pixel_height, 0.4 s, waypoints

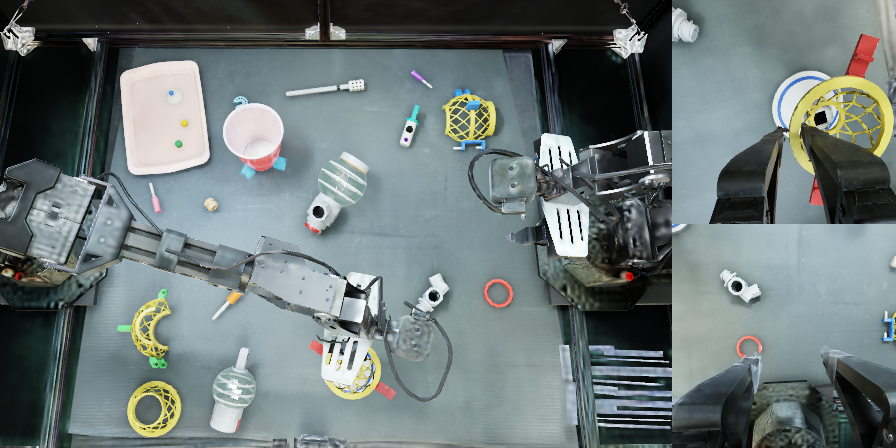R 246 705 208, -35 94 0, -1 0 100, 45. L 40 838 47, 22 96 -19, -25 -13 -96, 7. Camera 934, 1 96 27, 100 -1 0

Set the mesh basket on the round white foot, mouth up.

R512218229500500500499 L356342093500500501493
